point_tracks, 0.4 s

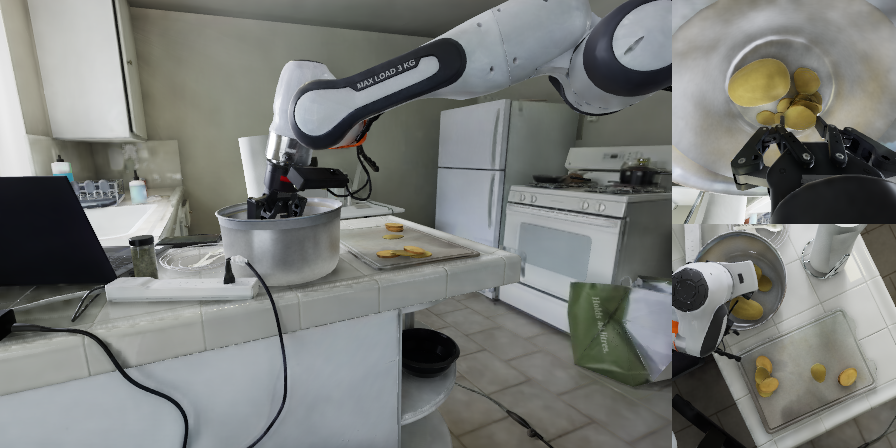R -134 34 714, -24 92 31, -61 10 -79, 57. Camera 243, -3 -98 -21
0: (282.8, 185.2, 0.677)
1: (285.1, 238.0, 0.744)
2: (257.1, 243.1, 0.684)

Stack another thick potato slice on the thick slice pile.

0: (277.7, 189.0, 0.677)
1: (281.9, 240.3, 0.751)
2: (249.1, 246.8, 0.681)
